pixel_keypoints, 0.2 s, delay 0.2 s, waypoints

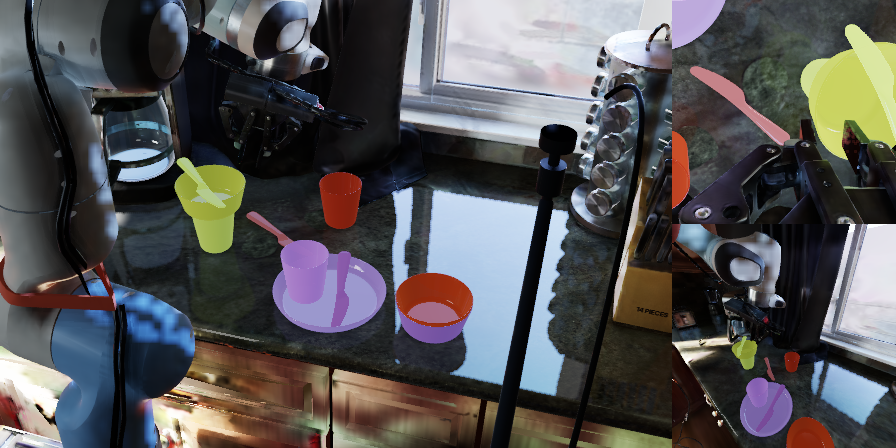R -141 -111 1352, -27 77 58, -96 -25 -11, 27. Camera 889, 0 -81 -59

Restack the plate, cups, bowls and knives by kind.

R426336516423432515399423515
